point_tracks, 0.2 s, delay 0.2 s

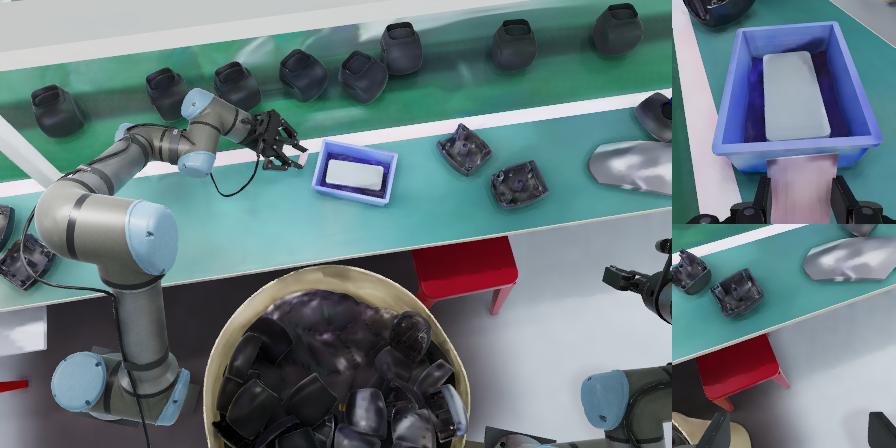R 544 93 1094, 9 -15 98, 98 18 -6, 87. L -91 -168 1538, 75 34 57, -24 94 -25, 42. Camera 1485, 0 -31 -95
0: (666.1, 292.8, 0.976)
1: (606.5, 269.8, 1.097)
2: (666.6, 280.7, 1.090)
10: (261.8, 138.0, 1.470)
11: (297.3, 169.1, 1.530)
12: (303.5, 146.9, 1.546)

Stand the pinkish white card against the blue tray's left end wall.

10: (268.3, 142.6, 1.489)
11: (304.0, 170.0, 1.551)
12: (308.3, 154.0, 1.563)
